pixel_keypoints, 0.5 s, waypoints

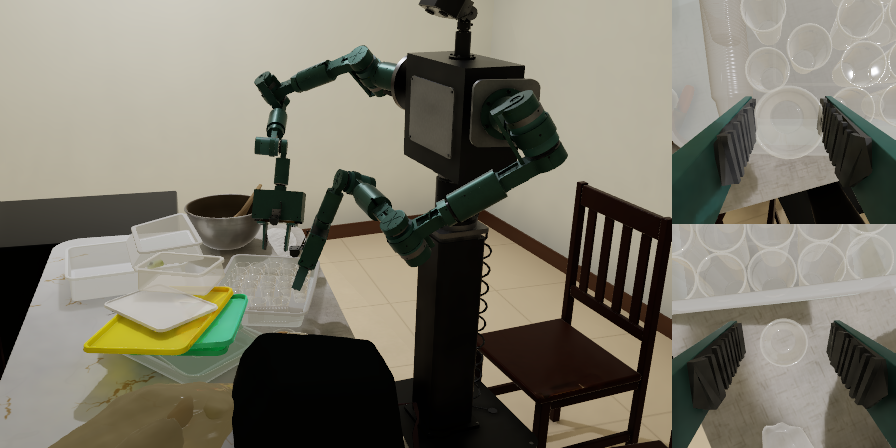R -180 65 2187, -8 99 -9, -98 -6 18, 58. L -97 148 1916, -36 87 34, 8 -33 94, 41. Camera 888, 0 -94 -34

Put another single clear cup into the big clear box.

R443477502454538501426535502 L479532503465584500462596504
